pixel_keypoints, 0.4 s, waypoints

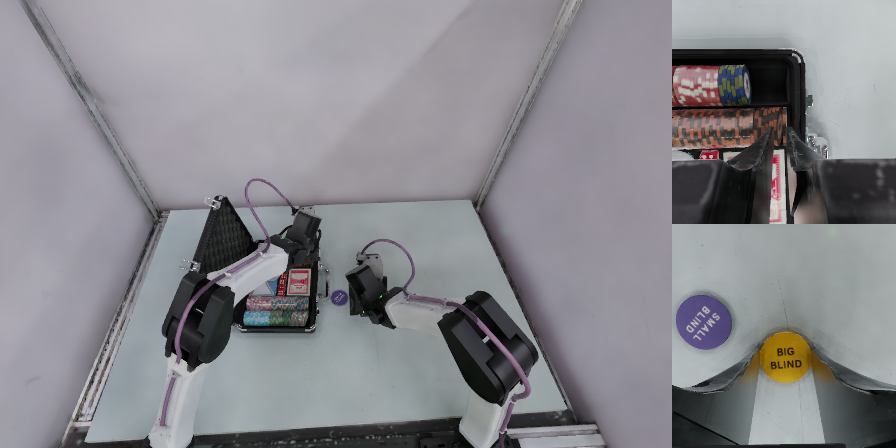R 84 225 934, -4 2 100, 100 -4 4, 47. L -81 89 985, 6 -5 100, 100 -4 -6, 10. Camera 869, 0 -66 -75

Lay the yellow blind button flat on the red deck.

R536635500520619500539618500 L459567424480551432455553435
